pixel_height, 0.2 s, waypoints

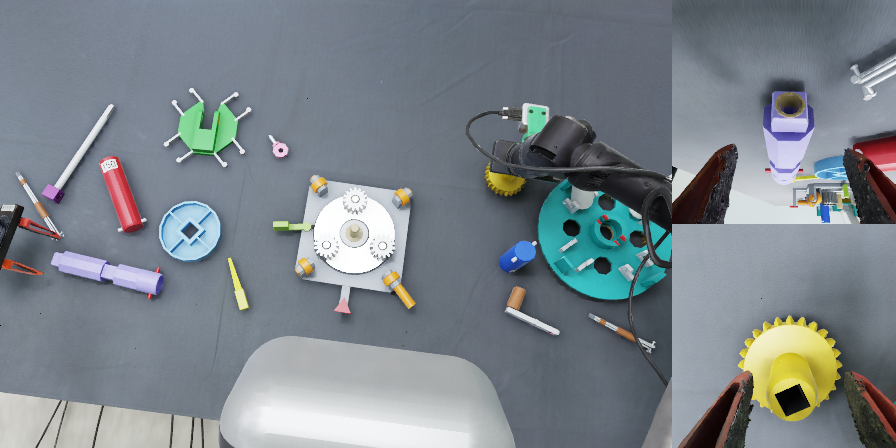R 300 965 360, 5 97 25, 99 0 -17, 47. L -472 970 215, 56 82 -14, 24 0 97, 55. Camera 1027, 0 96 26, 100 0 0

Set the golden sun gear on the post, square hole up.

R512169055502498500501 L045254057501500499501
